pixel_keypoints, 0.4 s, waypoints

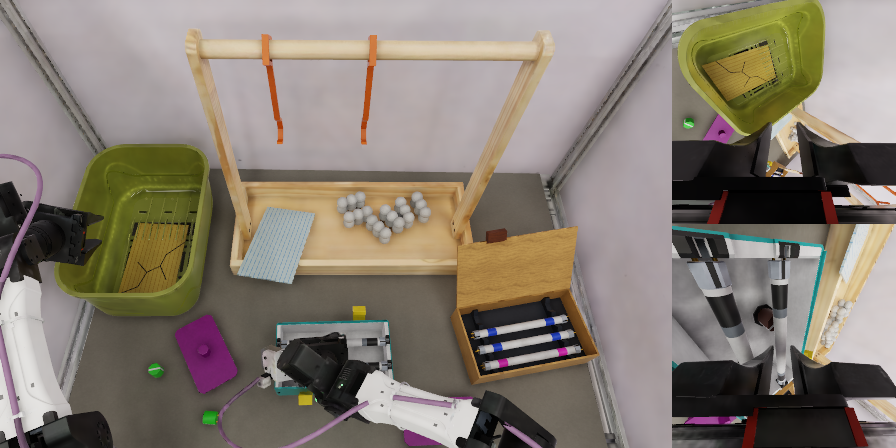R -7 243 970, -19 -15 97, -2 -99 -16, 28. L -431 11 844, -11 -20 97, 20 -96 -17, 40. Camera 1050, 1 -50 -86

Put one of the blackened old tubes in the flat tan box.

R507717502496685500495671504 L228533500260487500256531499
